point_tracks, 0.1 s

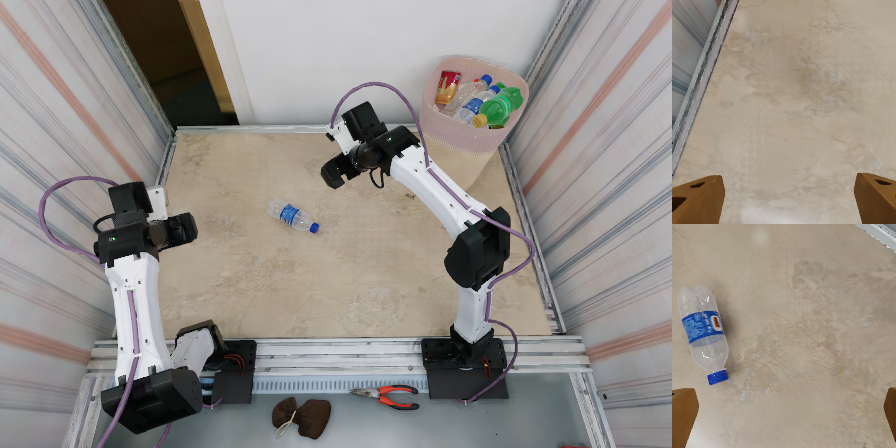R 22 -148 913, -35 -2 94, 76 -59 27, 92. L -373 16 828, -16 -6 98, 95 -27 14, 63. Camera 962, -1 -49 -87
0: (365.2, 157.0, 0.801)
1: (327.5, 176.9, 0.898)
2: (361.4, 152.5, 0.928)
10: (153.4, 235.9, 0.710)
11: (189.3, 226.3, 0.834)
12: (151.9, 236.3, 0.822)

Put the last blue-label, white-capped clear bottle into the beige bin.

0: (351.0, 166.9, 0.825)
1: (315.2, 189.4, 0.918)
2: (345.7, 162.4, 0.954)
10: (153.5, 235.9, 0.710)
11: (189.6, 226.3, 0.834)
12: (151.7, 236.4, 0.822)
